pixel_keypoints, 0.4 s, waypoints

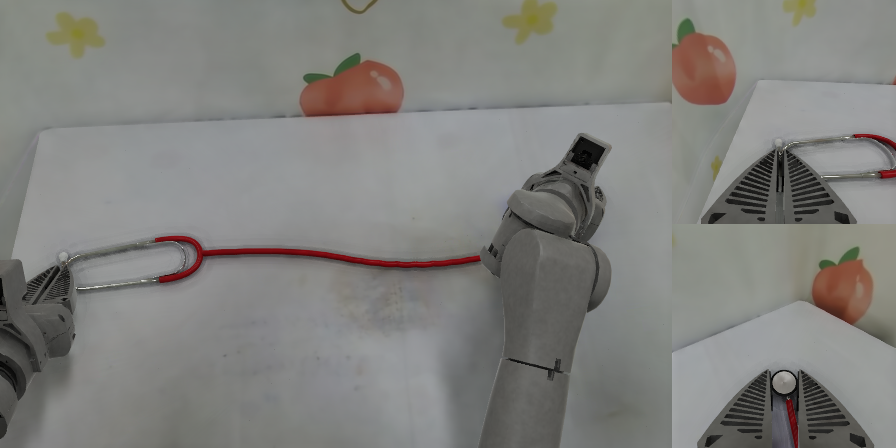R 345 -53 996, 45 -20 87, 81 49 -31, 34. L -363 68 924, -7 -37 93, 100 -7 5, 5. Camera 828, 0 -55 -84

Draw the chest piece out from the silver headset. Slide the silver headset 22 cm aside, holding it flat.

R732473504725435505767468501 L197645501235578501219580501
